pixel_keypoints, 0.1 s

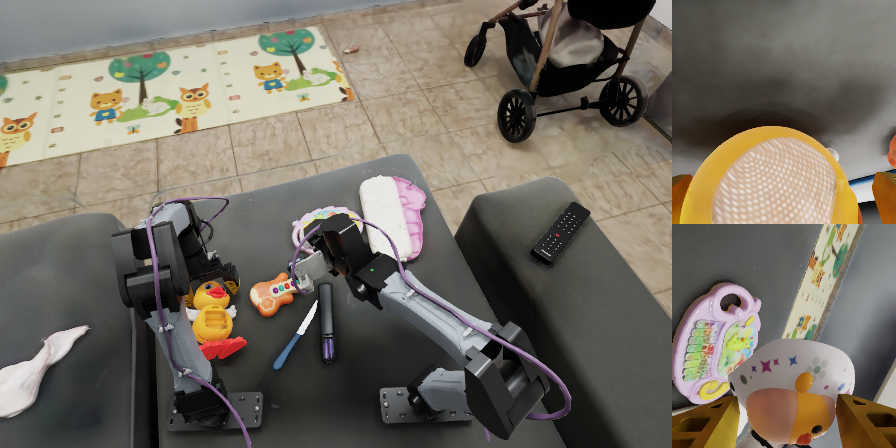R -41 34 848, -45 -26 86, -48 -74 -47, 48. L -308 181 948, 24 84 48, 95 -31 7, 92. Camera 935, 1 -54 -84

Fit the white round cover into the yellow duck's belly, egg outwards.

R507549500488536498475508502 L358552499401600491355623492
